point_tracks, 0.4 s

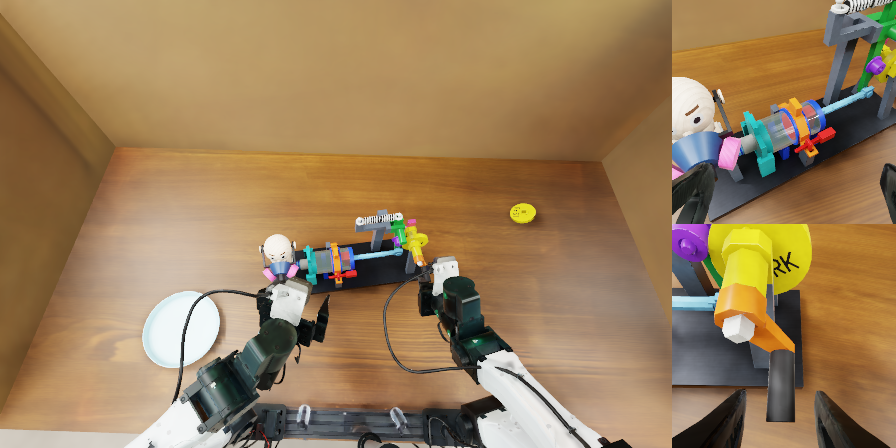R 224 135 834, -11 -38 92, 99 -11 8, 39. L -63 138 691, 33 -54 78, 94 29 -19, 92. Camera 895, 0 -49 -87
0: (449.6, 310.5, 0.724)
1: (417.0, 281.5, 0.831)
2: (441.0, 278.5, 0.836)
10: (276.7, 341.6, 0.598)
11: (330.7, 302.9, 0.680)
12: (279.1, 284.2, 0.702)

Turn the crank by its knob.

0: (448.1, 305.0, 0.731)
1: (415.7, 275.9, 0.838)
2: (440.0, 272.9, 0.842)
10: (276.8, 341.5, 0.598)
11: (330.8, 303.0, 0.680)
12: (279.0, 284.2, 0.702)
